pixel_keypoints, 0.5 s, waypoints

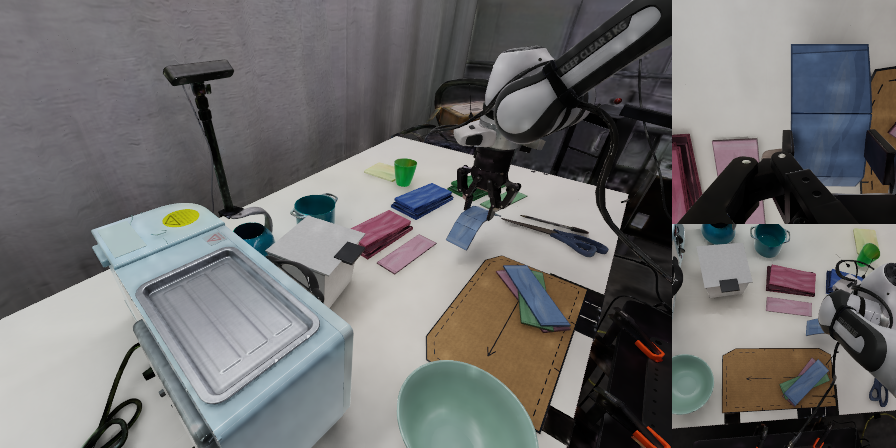R 343 -31 789, 2 83 56, 64 42 -64, 55. Camera 523, 0 -84 -55

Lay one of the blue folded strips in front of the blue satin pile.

R628401709614457672625463709
